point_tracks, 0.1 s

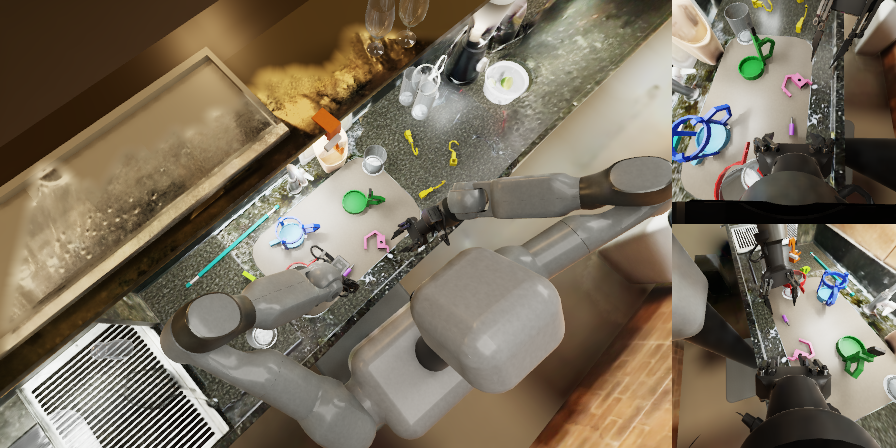R 193 66 1213, -47 44 77, -40 -88 25, 48. L 27 160 1228, 22 2 98, 77 61 -18, 89. Camera 1272, 0 -29 -96
0: (420.7, 228.7, 1.121)
1: (401.4, 254.4, 1.204)
2: (392.0, 235.4, 1.222)
10: (336.1, 278.1, 1.111)
11: (357.4, 284.4, 1.218)
12: (331.3, 262.9, 1.238)

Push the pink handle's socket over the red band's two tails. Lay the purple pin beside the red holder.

0: (418.6, 228.7, 1.131)
1: (402.2, 253.8, 1.219)
2: (390.4, 236.2, 1.231)
10: (336.1, 278.1, 1.111)
11: (357.4, 284.4, 1.218)
12: (331.2, 262.8, 1.238)
